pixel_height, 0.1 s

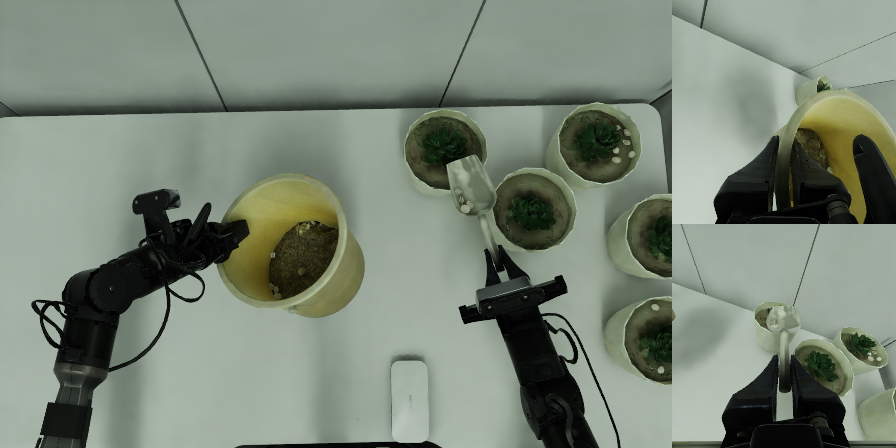R 227 946 102, -16 47 87, 93 -22 29, 11. L -140 919 139, 61 67 43, 74 -68 1, 11. Camera 1146, 0 99 16, 100 0 0

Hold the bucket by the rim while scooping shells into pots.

R502247207504502501489 L238233219491500493489
